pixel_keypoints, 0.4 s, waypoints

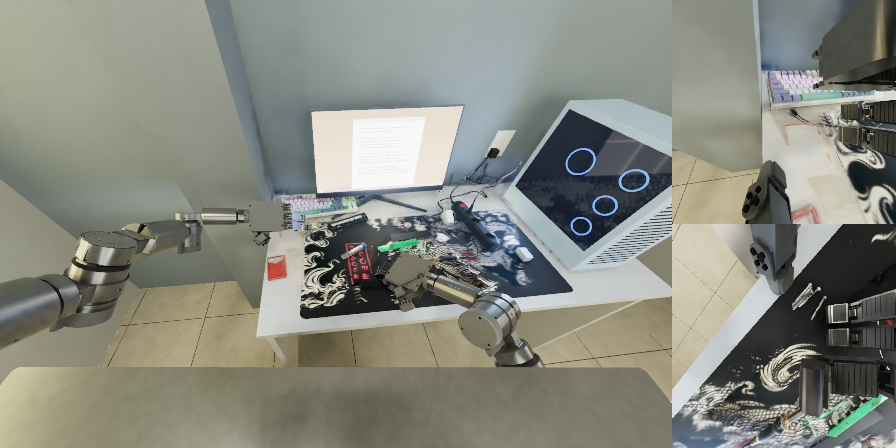R 203 215 706, 24 77 59, 21 55 -81, 58, tips -61 -58 142, -73 -123 140, -51 -144 139, -6 -90 65. L -203 18 824, -23 35 91, 82 -43 37, 89, tips -60 65 141, -78 163 130, -56 190 129, -11 105 33. Base. Camera 686, 1 -69 -72

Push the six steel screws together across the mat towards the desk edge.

R562562490559584497573617486t500500500i500500500m500500500r500500499 L445489500459497502429519497t500501500i500500500r500500500 B500500500
